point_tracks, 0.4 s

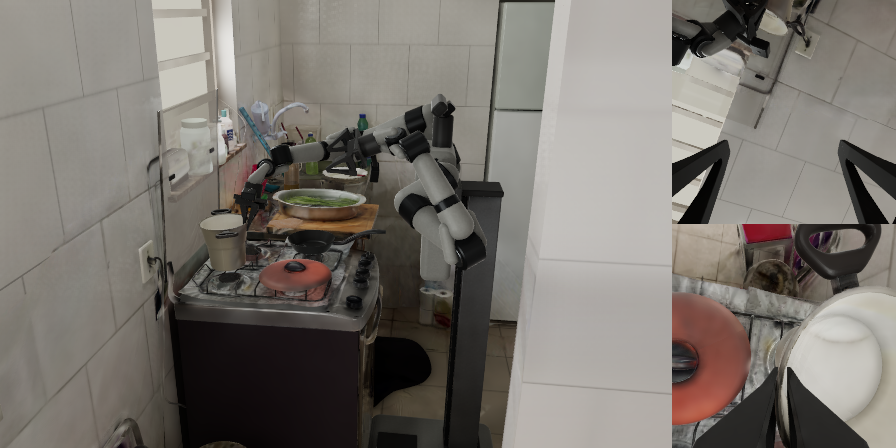R -275 9 1826, -17 98 -9, -98 -17 -5, 7. L -14 -174 1585, -91 29 28, -2 67 -74, 89. Camera 832, 0 -94 -34
0: (253.3, 188.5, 1.837)
1: (250.5, 227.5, 1.826)
2: (241.8, 226.0, 1.825)
10: (373.0, 143.9, 1.551)
11: (330.4, 171.1, 1.545)
12: (331.4, 146.8, 1.626)

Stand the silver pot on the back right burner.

0: (256.9, 185.1, 1.872)
1: (253.0, 223.2, 1.861)
2: (246.7, 222.1, 1.860)
